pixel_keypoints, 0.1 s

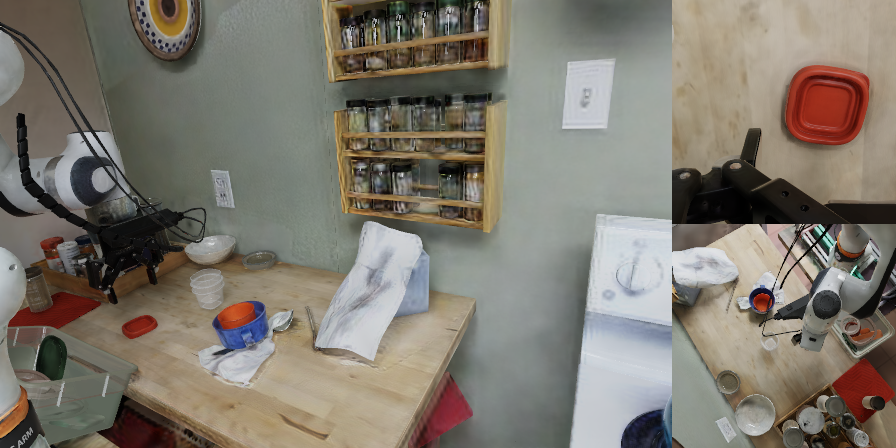R -435 150 919, 9 94 33, -58 32 -75, 87. Camera 496, -9 -94 -33

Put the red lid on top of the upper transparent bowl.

R285542504324602503272635503
